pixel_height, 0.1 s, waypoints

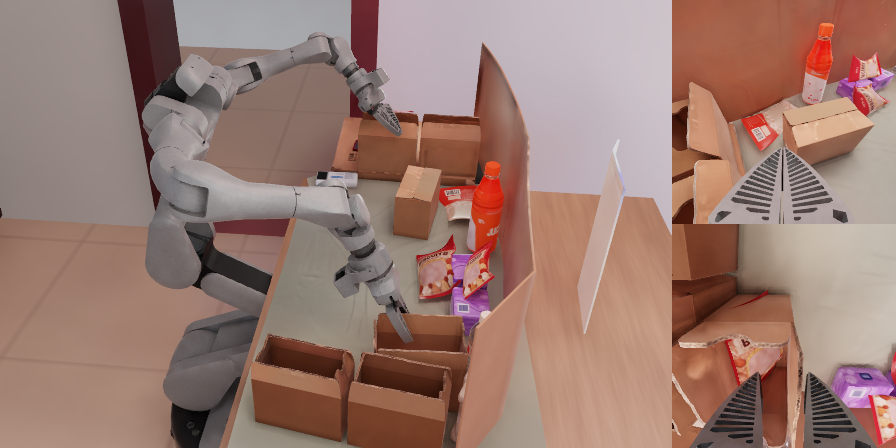R 163 1087 1167, 43 90 -4, 6 1 100, 59. L 205 1020 2029, 61 68 -41, -56 0 -83, 0. Camera 1256, 0 56 83, 100 0 0

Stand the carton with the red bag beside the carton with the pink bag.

R405340123500501500501 L398132236501500500500
